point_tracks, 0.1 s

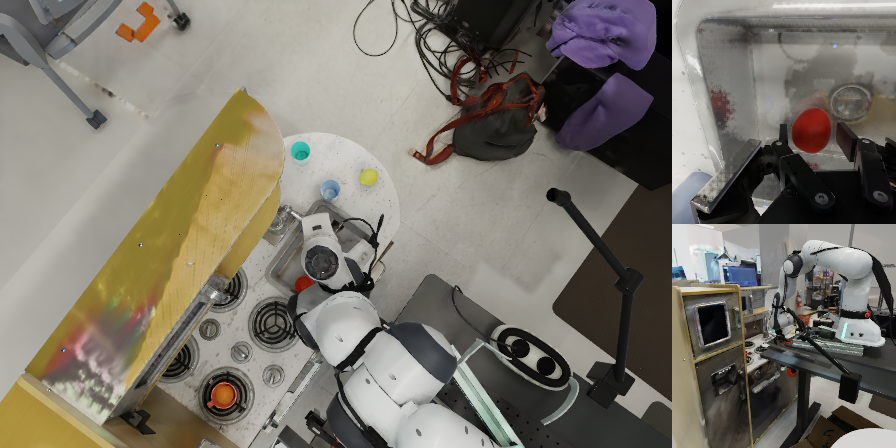R -32 47 1541, 0 -8 100, -55 83 7, 53. Camera 1562, 0 -15 -99
0: (322.5, 248.1, 1.421)
1: (331.3, 230.5, 1.538)
2: (315.6, 254.2, 1.543)

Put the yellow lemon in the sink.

0: (327.7, 241.1, 1.370)
1: (334.4, 225.0, 1.489)
2: (321.2, 251.6, 1.491)
